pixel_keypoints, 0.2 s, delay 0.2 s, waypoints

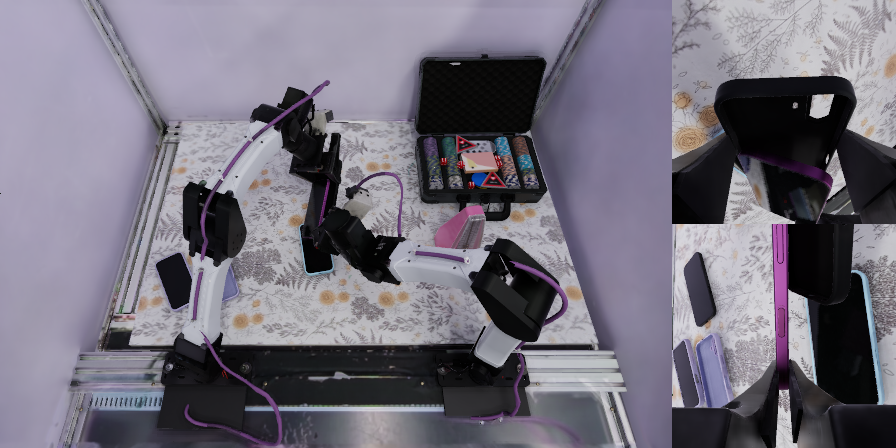R -44 19 957, -43 -40 81, 80 26 54, 8. L -27 -118 1014, 52 25 82, 83 7 -55, 75. Camera 965, -1 -50 -87

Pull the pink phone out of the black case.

R498574476472531475478534472 L463406501500432513482432490
